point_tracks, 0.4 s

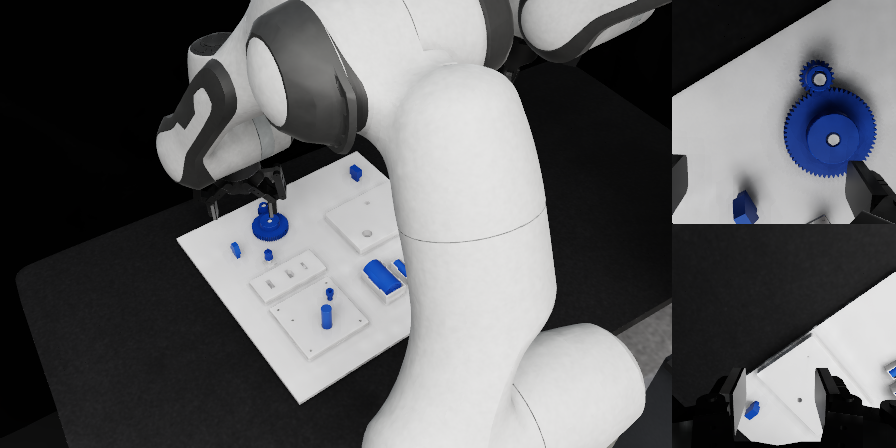R 226 -181 1058, -17 59 79, -8 79 -61, 40. L -153 -19 1155, 1 66 75, 100 -4 2, 85. Camera 884, -2 -69 -73
0: (514.3, 41.0, 0.963)
1: (484.0, 90.9, 1.076)
2: (485.9, 118.0, 1.039)
10: (234.8, 159.6, 1.065)
11: (275.1, 211.3, 1.156)
12: (211.6, 213.8, 1.154)

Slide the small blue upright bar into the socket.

0: (464.7, 65.5, 1.001)
1: (440.9, 109.0, 1.116)
2: (431.3, 133.8, 1.080)
10: (231.2, 169.4, 1.044)
11: (271.7, 216.7, 1.142)
12: (208.5, 232.1, 1.121)
